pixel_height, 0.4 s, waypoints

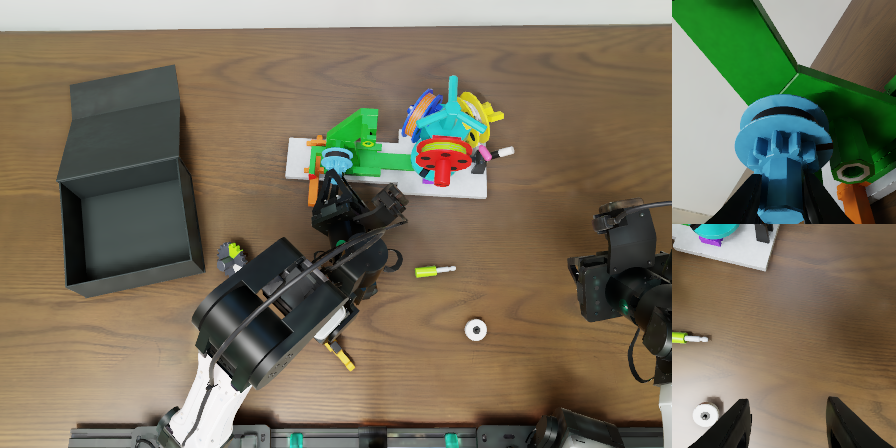R 310 701 191, -11 81 57, 98 0 19, 36. L -14 815 359, -17 11 98, 45 89 -2, 19. Camera 915, -2 94 33, 100 2 0

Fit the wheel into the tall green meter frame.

R588262214499501501501 L337178101499499501481
